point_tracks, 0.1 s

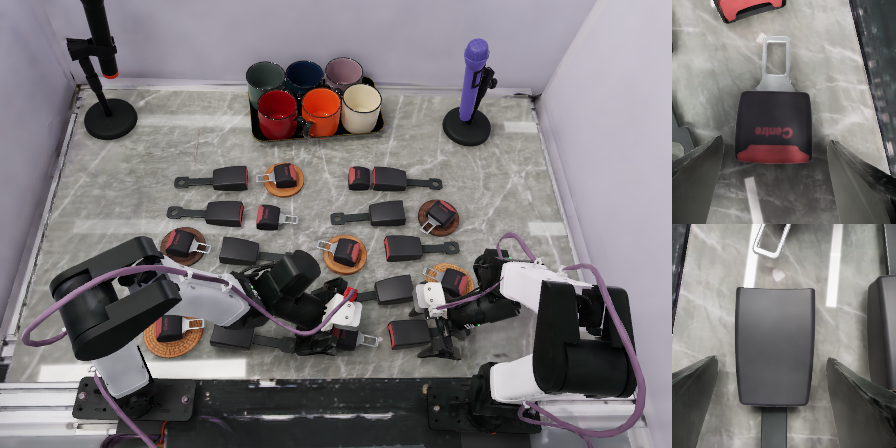R 158 206 974, -84 36 40, -14 -86 48, 80. L 4 201 962, 77 43 47, -18 85 -49, 75. Camera 963, 6 -49 -87
0: (479.4, 314.4, 0.926)
1: (424.7, 358.5, 0.950)
2: (413.5, 307.7, 0.998)
10: (285.8, 308.8, 0.905)
11: (333.5, 356.0, 0.939)
12: (342.4, 307.8, 0.985)

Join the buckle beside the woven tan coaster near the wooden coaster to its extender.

0: (478.8, 313.7, 0.929)
1: (424.3, 356.8, 0.954)
2: (413.5, 308.1, 1.001)
10: (285.7, 309.3, 0.909)
11: (332.8, 355.4, 0.944)
12: (341.3, 310.1, 0.989)
